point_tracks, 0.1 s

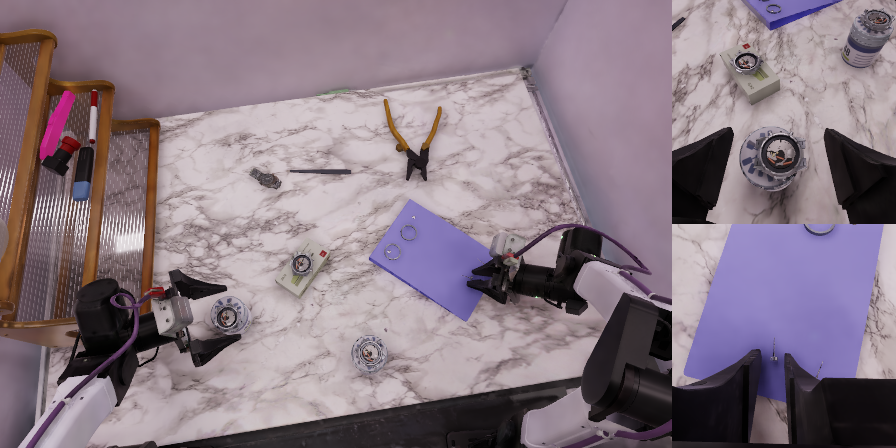R 275 105 890, -81 -11 57, 36 -87 35, 21. L -191 154 788, 91 -25 32, 36 85 -37, 84. Camera 891, -1 -39 -92
0: (540.5, 289.1, 0.822)
1: (472.7, 286.6, 0.883)
2: (477.9, 267.9, 0.897)
10: (155.3, 335.0, 0.750)
11: (235.2, 340.7, 0.769)
12: (218.7, 285.2, 0.808)

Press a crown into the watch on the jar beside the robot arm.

0: (540.6, 289.2, 0.821)
1: (472.8, 286.5, 0.883)
2: (477.9, 268.2, 0.897)
10: (155.4, 336.0, 0.751)
11: (235.2, 341.5, 0.770)
12: (218.5, 286.0, 0.809)
